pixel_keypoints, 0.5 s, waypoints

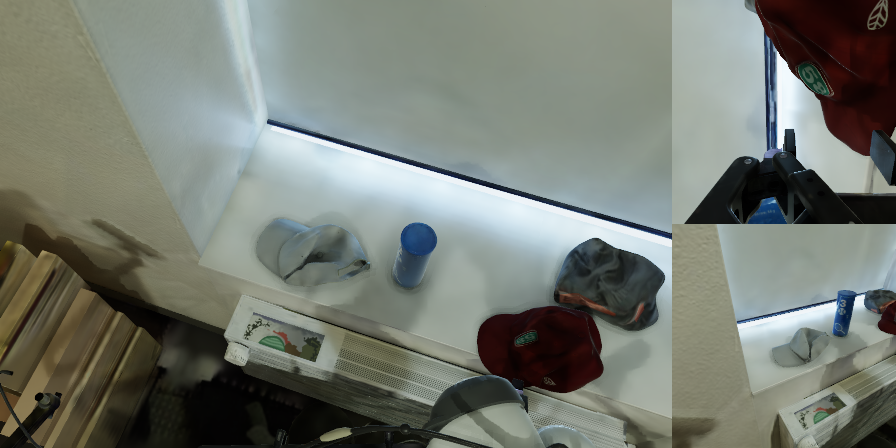R 369 349 1195, 28 -69 66, -9 67 74, 58. Camera 1311, 1 -45 -89

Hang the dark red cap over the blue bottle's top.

R669844553678754539668769539
